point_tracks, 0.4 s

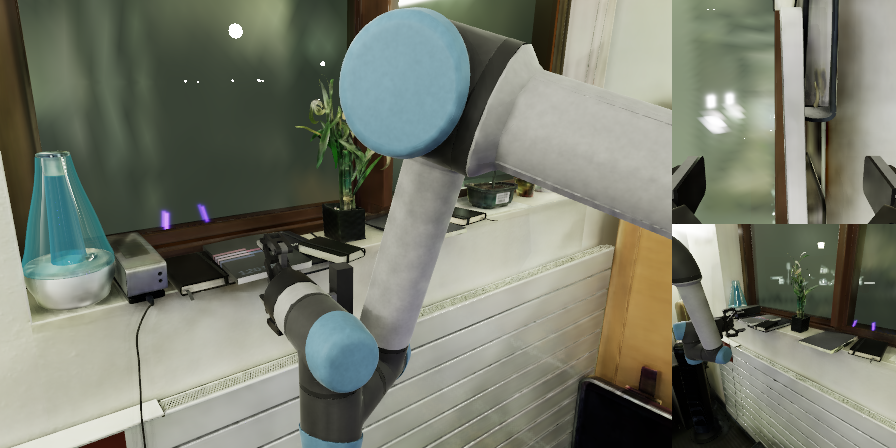R -113 74 771, -43 -24 87, 0 96 26, 85. Camera 312, 0 -96 -27
0: (291.5, 298.3, 0.667)
1: (263.9, 239.1, 0.757)
2: (266.5, 300.5, 0.785)

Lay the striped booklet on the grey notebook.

0: (292.4, 300.4, 0.667)
1: (265.0, 240.7, 0.758)
2: (267.6, 302.1, 0.786)
